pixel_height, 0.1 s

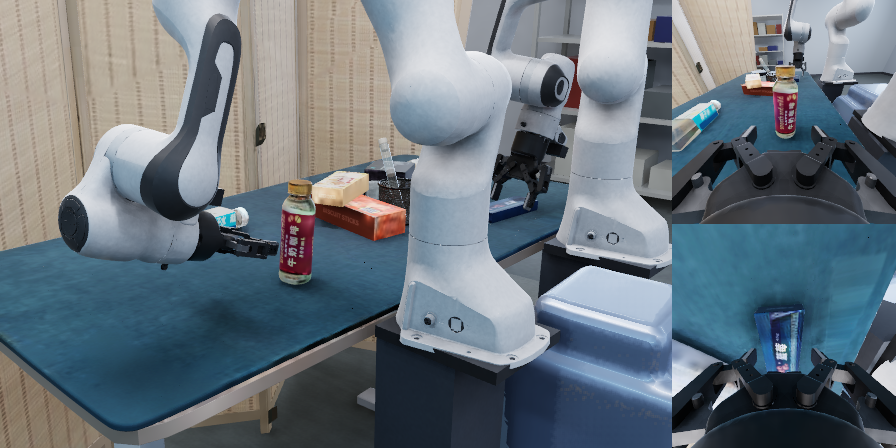R 392 455 1586, -31 93 -22, 61 2 -79, 85. L -131 385 1112, 60 33 73, 77 4 -64, 85. Camera 481, 0 30 95, 100 0 0

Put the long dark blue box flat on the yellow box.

R509204021498497499501 L253241096500500500501
